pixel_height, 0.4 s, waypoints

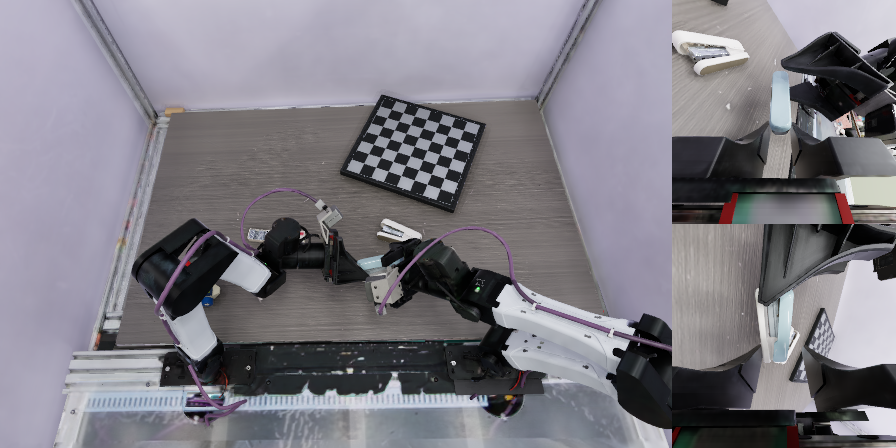R 93 853 379, -64 60 47, -18 -72 67, 62. L 24 867 362, 98 19 8, 19 -72 -67, 29. Camera 948, -4 87 48, 100 4 0

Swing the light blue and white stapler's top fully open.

R406272139468491510501 L363270083501500499486
